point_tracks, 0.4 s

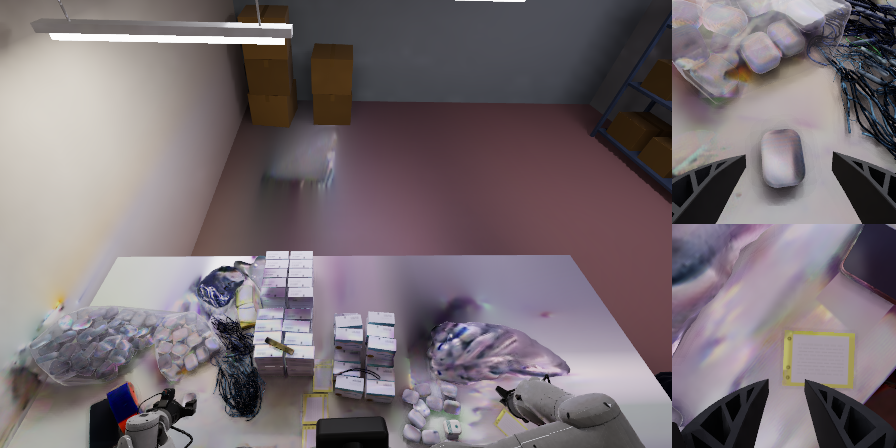R 591 631 1086, 16 56 81, 70 51 -49, 27. L -532 619 1115, -3 18 98, 100 -1 4, 75. Camera 1320, 3 -71 -71
0: (521.0, 406.6, 0.989)
1: (503.5, 404.5, 1.098)
2: (517.0, 415.7, 1.075)
10: (166.5, 416.0, 0.997)
11: (197.2, 401.3, 1.117)
12: (169.4, 402.1, 1.114)

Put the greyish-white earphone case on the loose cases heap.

0: (523.5, 405.7, 0.991)
1: (506.5, 403.7, 1.100)
2: (519.0, 414.7, 1.077)
10: (166.1, 414.3, 1.004)
11: (196.1, 400.2, 1.124)
12: (168.4, 401.5, 1.119)
